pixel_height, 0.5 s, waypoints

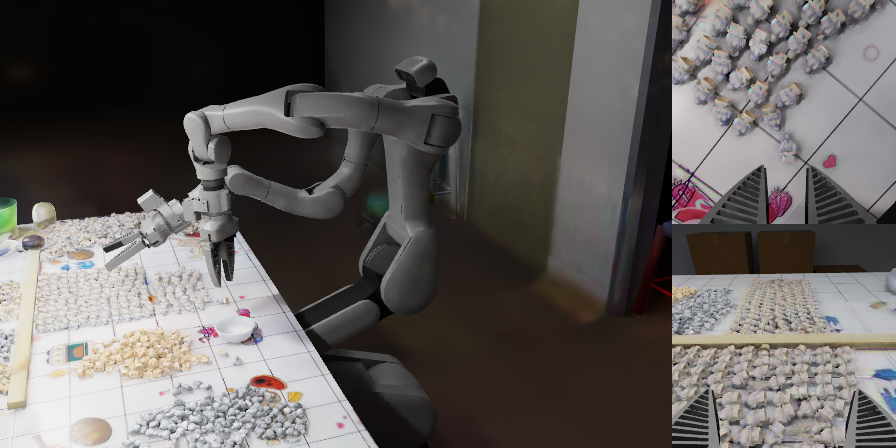R -609 722 1716, -84 46 -30, -34 1 94, 119. L -286 733 1603, 5 100 -3, 51 0 86, 34. Base. Camera 805, 0 34 94, 100 0 0

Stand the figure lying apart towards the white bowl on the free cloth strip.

L223280067500497500492 B500500500
